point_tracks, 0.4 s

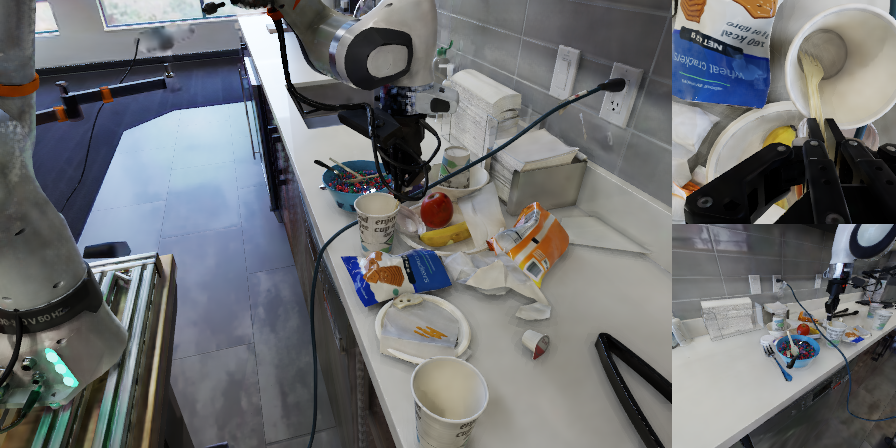R 126 -58 857, 5 83 55, -49 -46 74, 9. Camera 560, -5 -83 -55
0: (403.8, 134.4, 0.791)
1: (406.2, 196.7, 0.846)
2: (397.1, 190.5, 0.867)

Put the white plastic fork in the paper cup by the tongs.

0: (403.2, 132.6, 0.788)
1: (404.2, 194.2, 0.847)
2: (397.9, 189.9, 0.862)
